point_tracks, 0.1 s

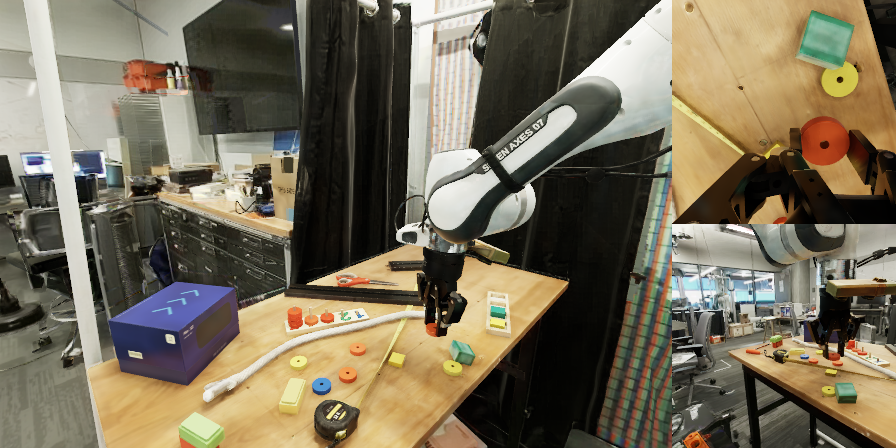R 201 204 672, -1 96 27, 28 26 -93, 35. Camera 470, -3 -97 -25
0: (441.4, 270.0, 0.640)
1: (428.6, 318.1, 0.698)
2: (443.8, 332.9, 0.646)

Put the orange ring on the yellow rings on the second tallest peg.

0: (416.6, 263.7, 0.662)
1: (410.4, 313.0, 0.712)
2: (420.1, 322.9, 0.673)
